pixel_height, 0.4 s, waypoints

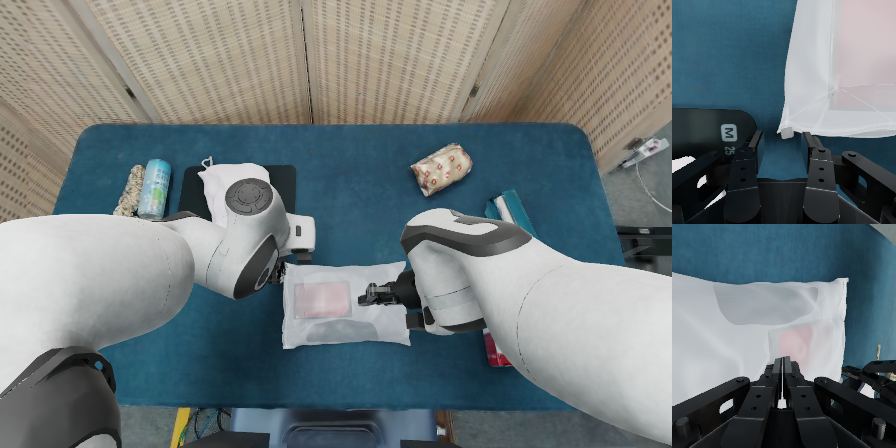R 57 793 164, -68 73 -2, -73 -68 -1, 1. L -132 818 252, -1 100 0, 4 0 -100, 34. Camera 854, -1 92 39, 100 1 0

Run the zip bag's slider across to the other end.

R370298084500500500540 L277262058500501500499
